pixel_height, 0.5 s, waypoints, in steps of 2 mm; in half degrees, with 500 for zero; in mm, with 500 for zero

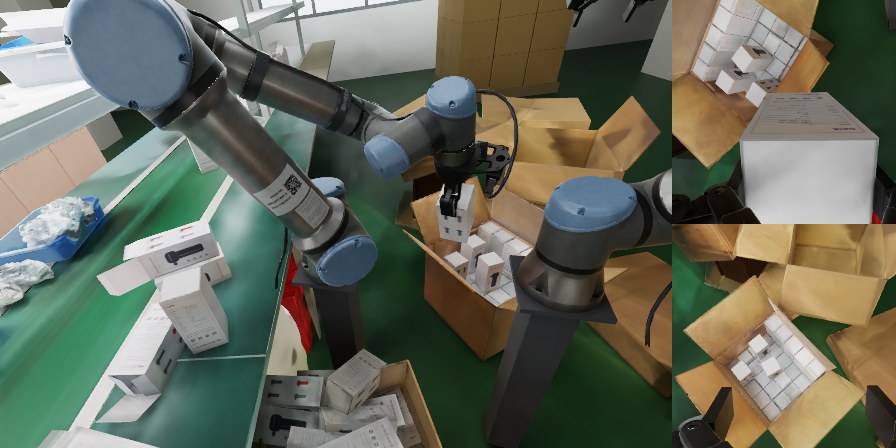R 555 138 825, 13 86 49, 96 1 -27, 88. L 228 443 650, 22 91 36, -45 42 -78, 74. Camera 1314, -8 59 81, 99 13 0

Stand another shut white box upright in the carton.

L479213371500522501501
